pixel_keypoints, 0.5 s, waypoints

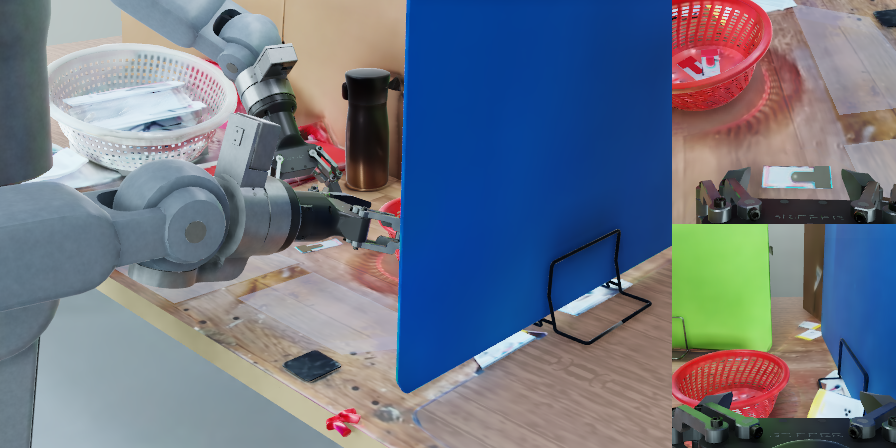R 74 -6 935, 73 1 68, 65 29 -70, 103. L -27 0 1203, 35 89 -29, -87 20 -44, 78. Camera 483, -1 -93 -38

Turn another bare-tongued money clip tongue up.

L451371496446494496511473498
